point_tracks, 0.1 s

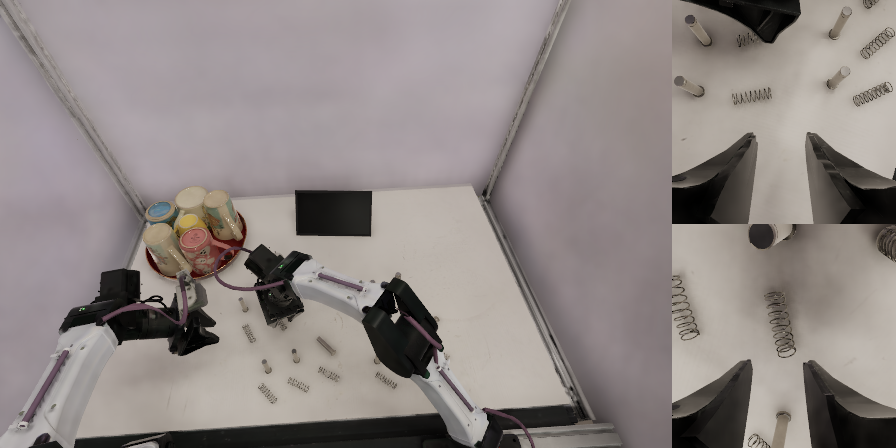R -138 235 881, -26 45 85, 88 -25 41, 39. L -263 226 757, 79 11 60, 39 66 -64, 37. Camera 859, -3 -66 -75
0: (287.8, 306.0, 0.779)
1: (269.4, 322.7, 0.870)
2: (291.6, 314.2, 0.893)
10: (150.7, 334.1, 0.685)
11: (215.1, 341.5, 0.739)
12: (210.6, 318.9, 0.775)

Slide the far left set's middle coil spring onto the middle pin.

0: (284.9, 306.6, 0.776)
1: (267.9, 318.1, 0.873)
2: (288.4, 306.4, 0.896)
10: (150.6, 333.0, 0.686)
11: (214.9, 340.4, 0.741)
12: (210.2, 317.9, 0.777)
